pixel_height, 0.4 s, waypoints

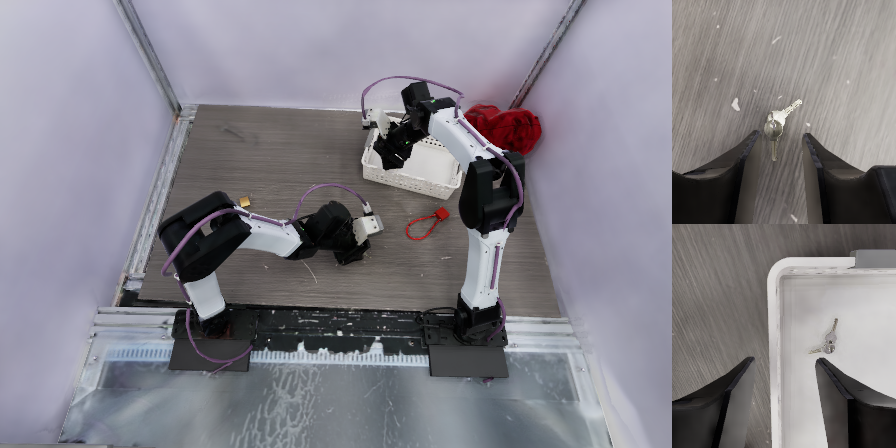R 160 788 638, -51 83 22, 29 -7 95, 47. L 81 874 394, 76 62 20, 27 -2 -96, 31. Camera 909, 2 88 48, 100 -2 0

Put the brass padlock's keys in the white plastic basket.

R384166090500500500501 L362250021502495497496
